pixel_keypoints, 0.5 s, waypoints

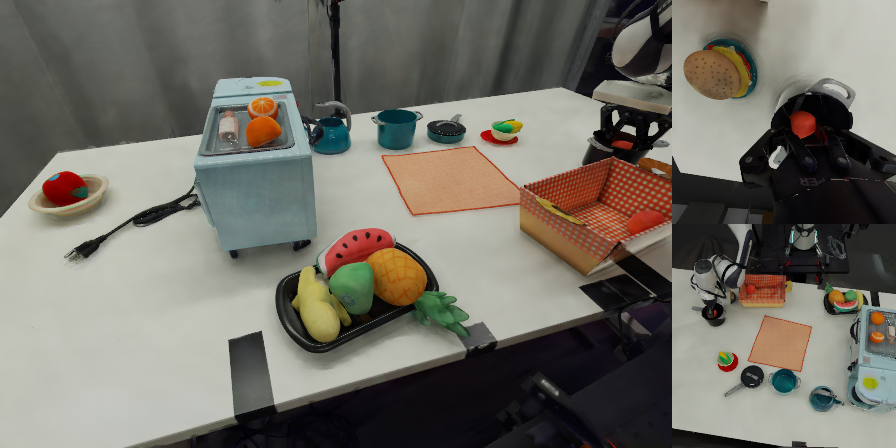R 685 -182 789, 19 71 68, -52 -51 68, 44. Camera 437, -3 -78 -63

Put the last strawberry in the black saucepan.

R805308496802389492765371505
